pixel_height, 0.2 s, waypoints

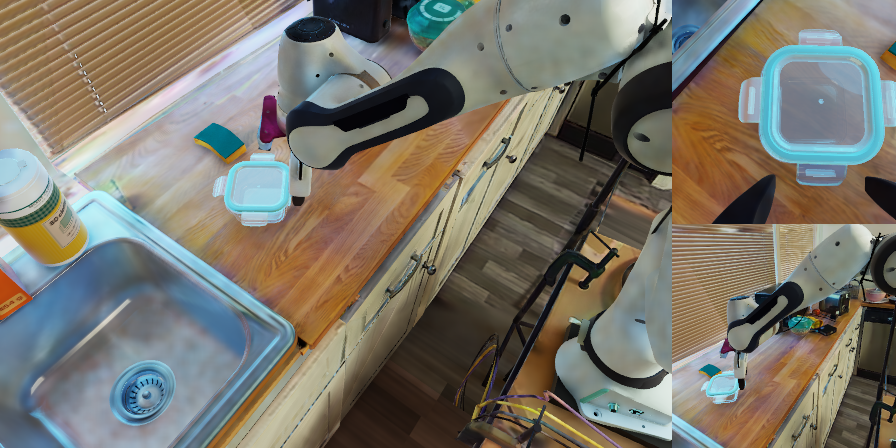R -68 722 593, -9 100 1, 2 0 100, 83. Camera 984, 0 82 57, 100 0 0

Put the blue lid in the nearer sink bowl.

R299189240500500499501
